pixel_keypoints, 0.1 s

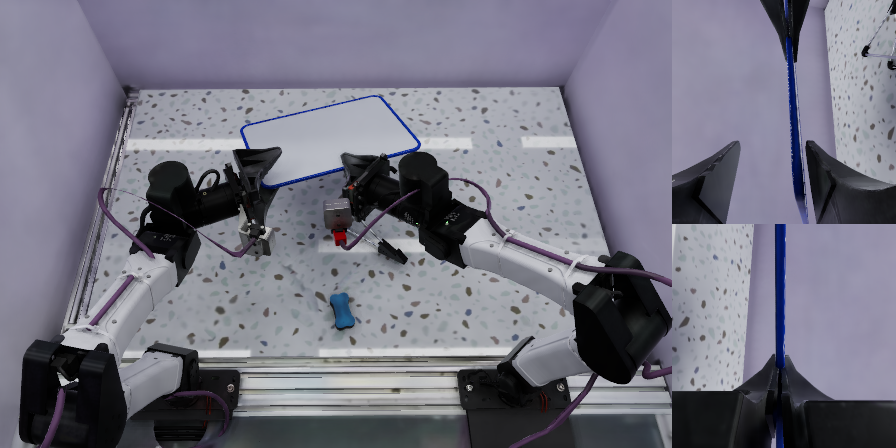R 16 -110 883, -80 -38 47, -7 -71 -70, 5. L -99 -95 850, 91 -33 26, 2 65 76, 53. Camera 969, 0 -49 -87

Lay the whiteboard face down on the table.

R568441496509410491509397495 L349463488420452498413399497
